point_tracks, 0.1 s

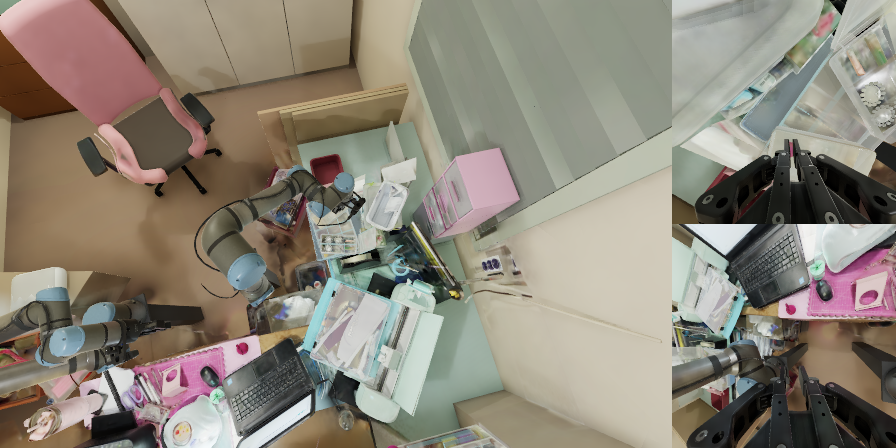R -610 366 1141, 41 18 89, -86 39 32, 22. L 28 -78 1478, -1 27 96, -60 77 -22, 8. Camera 1547, 1 -27 -96
0: (131.7, 330.7, 1.034)
1: (168.9, 324.9, 1.134)
2: (160.7, 328.3, 1.148)
10: (342.8, 198.1, 1.362)
11: (340.3, 209.5, 1.475)
12: (343.9, 204.9, 1.481)

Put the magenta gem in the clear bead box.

10: (342.8, 197.6, 1.340)
11: (340.6, 208.5, 1.454)
12: (343.3, 205.2, 1.458)
